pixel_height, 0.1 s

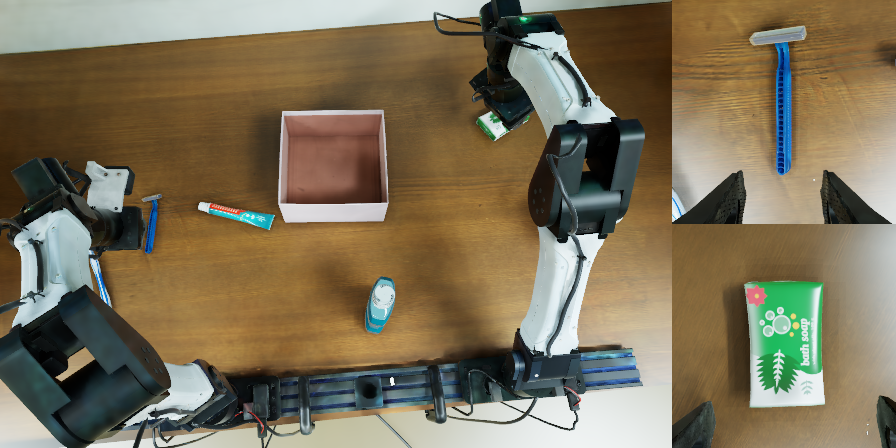R 305 784 508, 29 94 16, 53 -2 -85, 76. L -364 779 272, 0 94 33, 100 0 0, 37. Camera 865, -1 94 33, 100 1 0

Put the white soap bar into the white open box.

R502121030496498500499 L133227086500500500499
